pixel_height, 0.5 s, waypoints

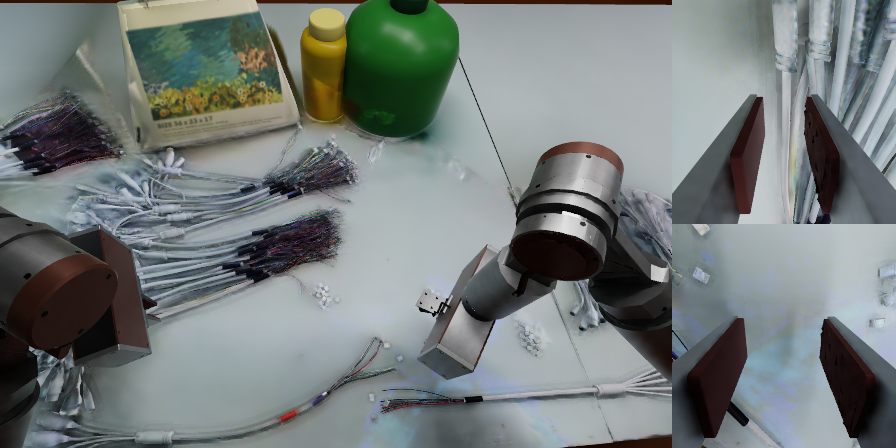R 181 532 114, -1 100 -1, 56 1 83, 36. L -266 529 138, -4 99 10, -38 -11 92, 19. Camera 587, 4 87 50, 100 -4 0

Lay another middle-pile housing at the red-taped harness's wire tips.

R460303038501484500501 L148313058499500500501
